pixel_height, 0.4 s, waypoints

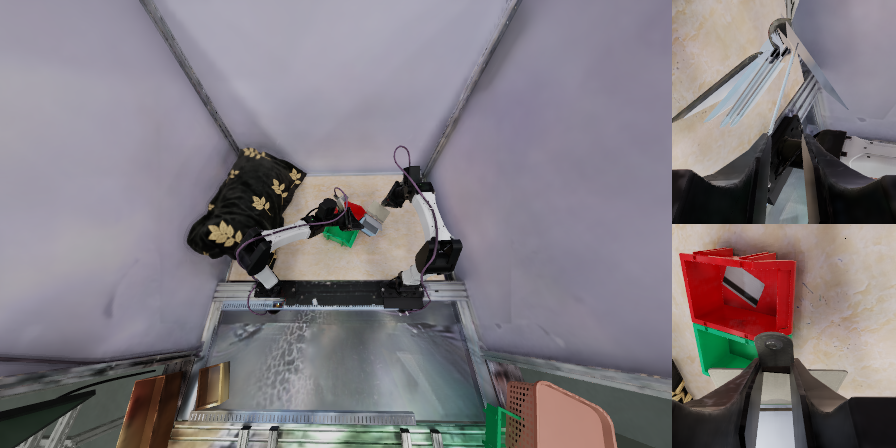R 211 743 530, -25 82 52, 80 48 -37, 19. L 83 766 413, 90 37 24, 43 -87 -26, 21. Camera 972, -3 87 49, 100 4 0

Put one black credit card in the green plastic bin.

R386203228499500500489 L361226205498500502501
